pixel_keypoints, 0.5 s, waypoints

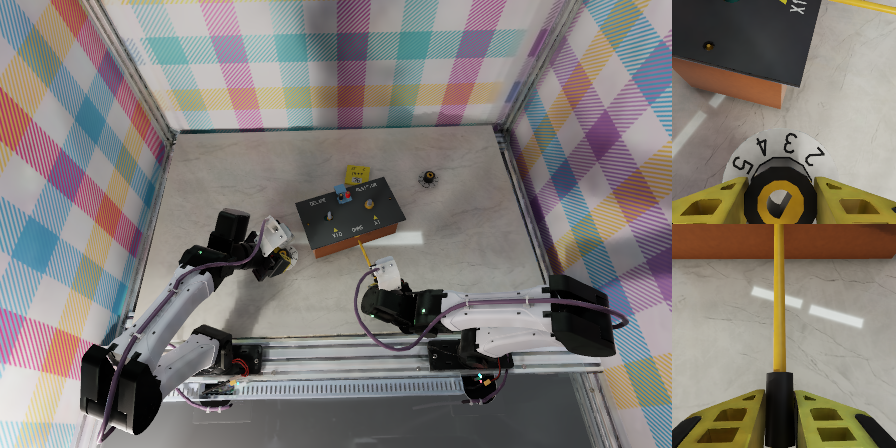R 110 156 931, -23 -24 94, 94 -30 16, 13. L -132 76 907, 58 4 82, 56 70 -44, 31. Camera 959, -1 -49 -87

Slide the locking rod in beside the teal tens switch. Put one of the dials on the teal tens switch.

R562623500539594501547589499 L409541486451539491448530475
